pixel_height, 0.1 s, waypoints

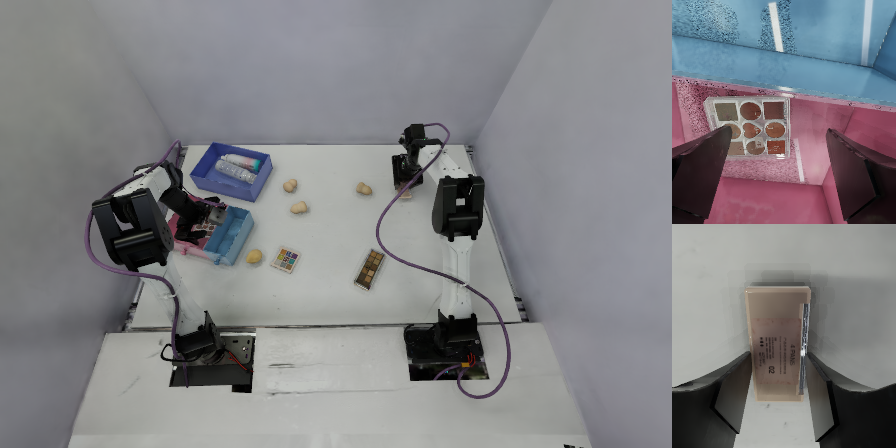R 257 833 672, -2 92 39, 100 0 7, 46. L -410 819 468, 34 94 -7, -11 -3 -99, 83. Camera 855, 1 86 52, 100 -2 0

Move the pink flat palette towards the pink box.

R401179072504499501455 L197216111504499502501
